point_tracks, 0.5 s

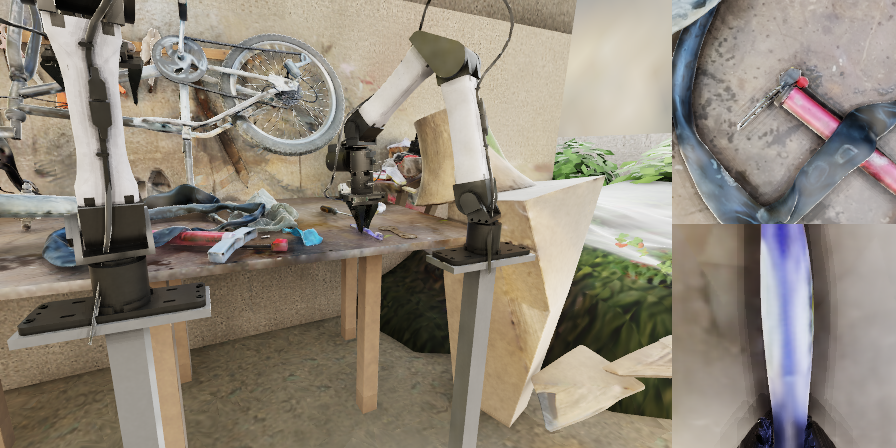R 70 9 847, 3 98 19, 93 -10 34, 13. L -424 -233 600, -18 76 63, 92 -10 38, 94. Camera 207, 0 -98 -22
0: (362.3, 180.7, 0.824)
1: (357.2, 228.0, 0.841)
2: (368.8, 226.7, 0.852)
10: (85.2, 21.9, 0.525)
11: (140.7, 98.3, 0.622)
12: (66.7, 95.3, 0.578)

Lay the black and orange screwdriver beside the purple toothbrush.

0: (362.1, 168.2, 0.823)
1: (352.4, 215.9, 0.838)
2: (370.7, 214.3, 0.858)
10: (85.2, 21.9, 0.525)
11: (140.7, 98.2, 0.622)
12: (66.8, 95.2, 0.578)
